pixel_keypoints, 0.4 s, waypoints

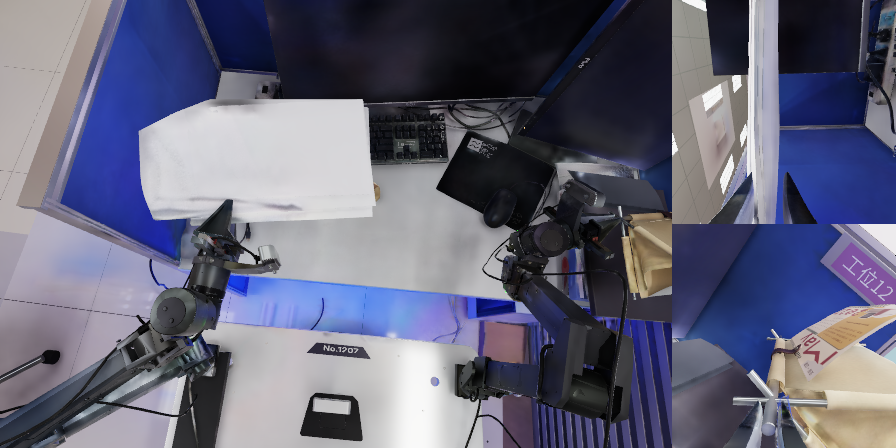R 538 -8 709, 96 -27 2, 16 53 -83, 8. L -177 -26 602, 18 -94 30, -3 30 95, 19. Camera 906, 1 -30 -96

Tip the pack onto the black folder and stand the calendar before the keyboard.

R704516575752497579760498586 L374583500396480486392474515
